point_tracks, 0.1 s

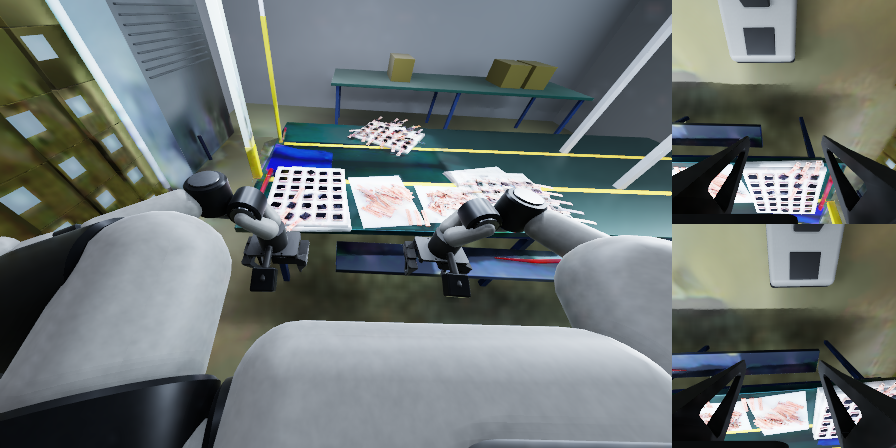R 220 119 526, -9 71 69, -100 -9 -4, 89. L -131 103 511, -2 71 70, -100 -2 -1, 89. Base. Camera 641, 4 -70 -71
0: (447.2, 240.0, 0.442)
1: (446.9, 274.0, 0.528)
2: (403.5, 270.6, 0.524)
10: (271.6, 232.9, 0.426)
11: (258.4, 266.7, 0.510)
12: (304.3, 267.3, 0.511)
base: (0.000, 0.000, 0.000)

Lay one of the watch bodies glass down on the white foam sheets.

0: (447.2, 239.9, 0.442)
1: (446.9, 273.9, 0.528)
2: (403.5, 270.5, 0.524)
base: (0.010, -0.002, 0.000)
